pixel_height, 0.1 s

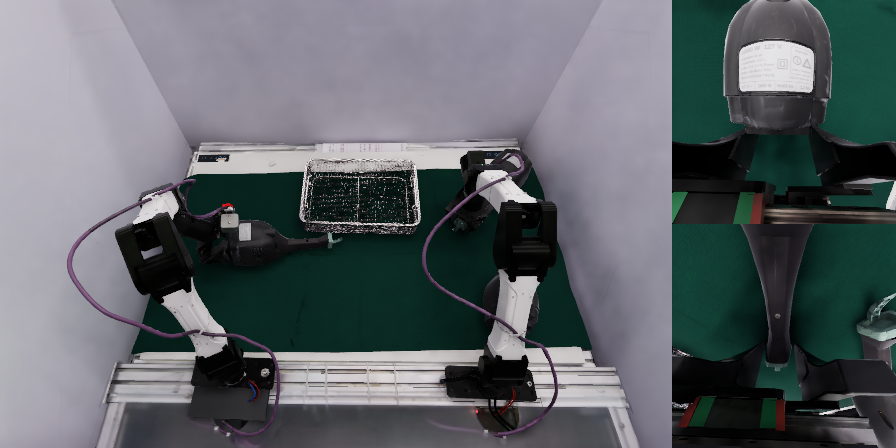R 336 947 597, 18 97 18, 72 0 -69, 50. L -340 907 510, 64 76 8, 13 -1 -99, 77. Camera 964, -3 84 54, 100 4 0

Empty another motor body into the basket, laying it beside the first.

R461225015499501500458 L227247058500500501509
